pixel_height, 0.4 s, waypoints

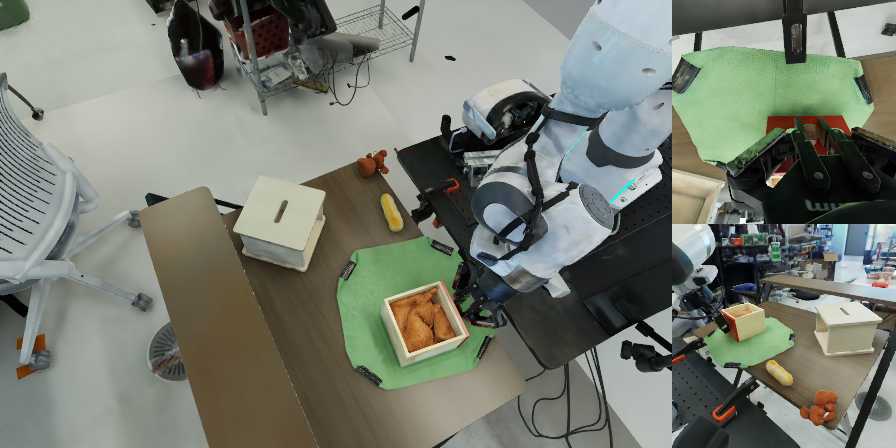R 238 795 267, -33 94 -11, 32 0 -95, 24. Camera 842, 0 86 50, 100 0 0

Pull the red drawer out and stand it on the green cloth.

R458311047500500500480
